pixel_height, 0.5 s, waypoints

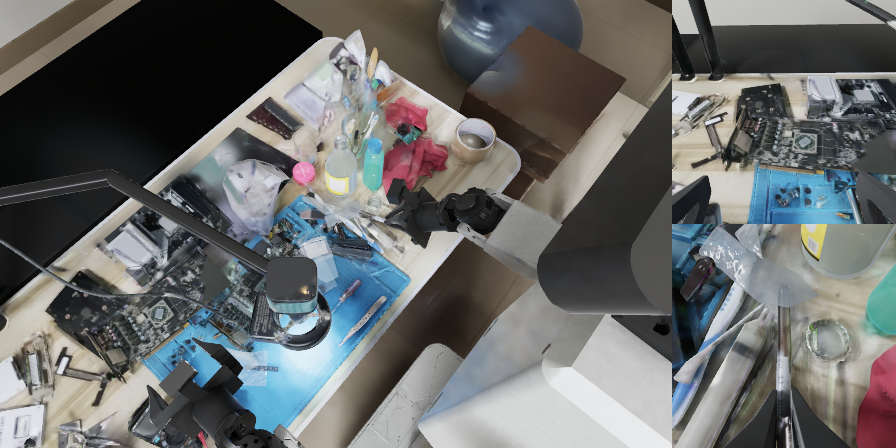R 113 929 450, -66 70 26, 37 0 93, 9. L -244 775 128, -72 32 61, 65 1 76, 89. Camera 941, 0 90 43, 100 0 0

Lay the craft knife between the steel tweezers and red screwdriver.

R399229043500481500491
